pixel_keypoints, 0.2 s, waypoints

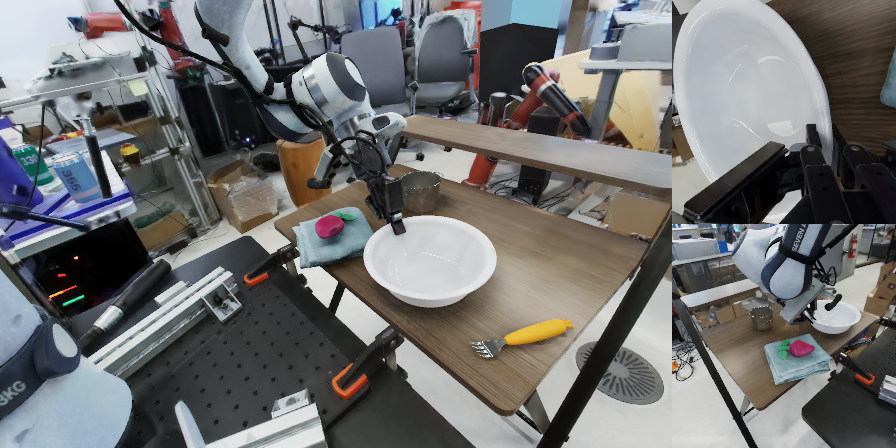R 116 8 620, 35 93 -9, -19 17 97, 11. Camera 420, -15 -83 -53

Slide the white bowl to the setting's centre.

R539421503563506512560508496
